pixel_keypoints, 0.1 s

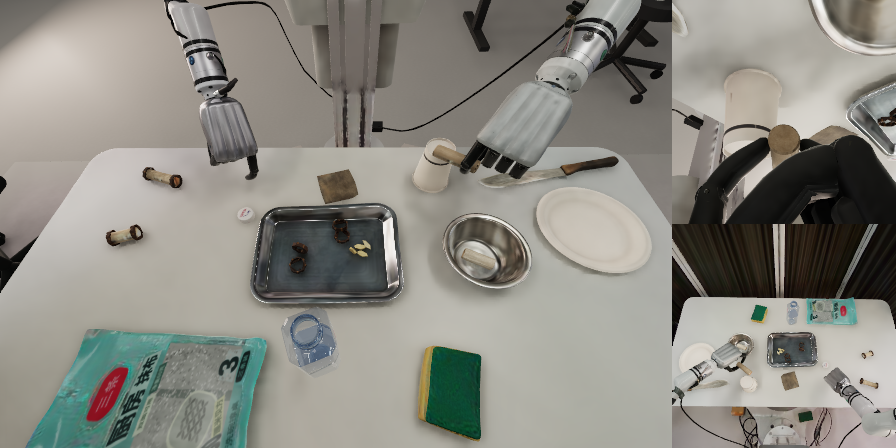R -205 -133 606, 7 18 98, 53 83 -19, 69, tips -40 80 132, -52 136 140, -39 71 78, -49 76 61, -64 78 50. L 221 -97 471, -42 18 89, -63 65 -43, 21, tips 19 96 117, 42 117 141, 33 73 79, 47 77 69, 61 81 58. Camera 469, -4 -54 -84

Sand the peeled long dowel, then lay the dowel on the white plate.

R350363480378383484389432483t501502499i500497500 L764383517673442513675431496t500500501i500500500r500500500
